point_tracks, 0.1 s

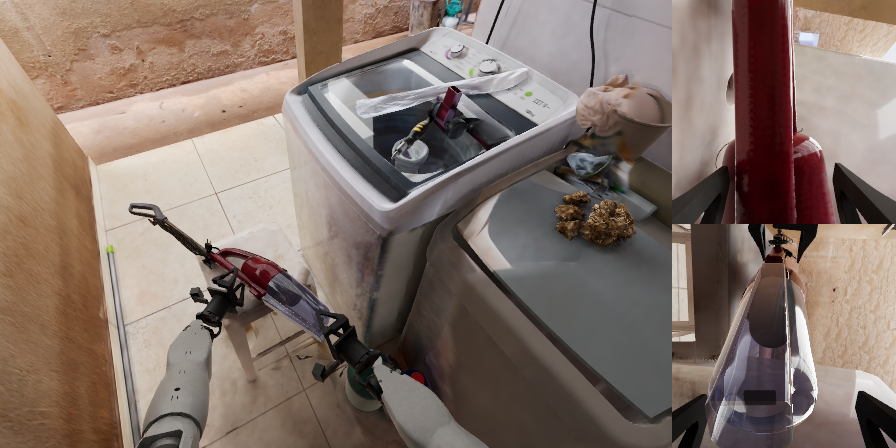R -31 256 853, -67 -43 61, -16 -72 -68, 90. L -299 166 1015, 30 -63 71, -10 -76 -64, 64. Base. Head 20 50. Camera 531, 0 -64 -77
0: (356.9, 354.6, 0.780)
1: (327.7, 334.0, 0.891)
2: (319.8, 312.0, 0.816)
10: (216.2, 310.3, 0.930)
11: (234.2, 268.9, 0.988)
12: (241.9, 286.9, 1.042)
base: (0.000, 0.000, 0.000)
head: (0.344, 0.874)

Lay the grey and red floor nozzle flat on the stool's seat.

0: (366.5, 359.1, 0.761)
1: (335.3, 336.4, 0.870)
2: (328.4, 314.8, 0.794)
10: (211.1, 313.1, 0.900)
11: (231.3, 270.8, 0.960)
12: (237.8, 289.6, 1.014)
base: (0.000, 0.000, -0.001)
